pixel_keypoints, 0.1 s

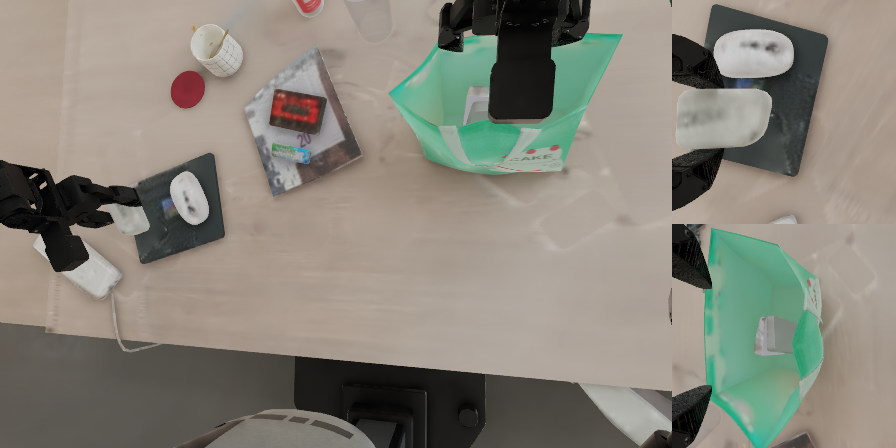R 206 -217 533, 27 -4 96, -96 -5 27, 92. L -429 -27 891, 25 9 96, -85 50 18, 54. Camera 851, -26 -8 -96

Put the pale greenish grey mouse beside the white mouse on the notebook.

R679172500713234501621242499 L244469502285488497297475506
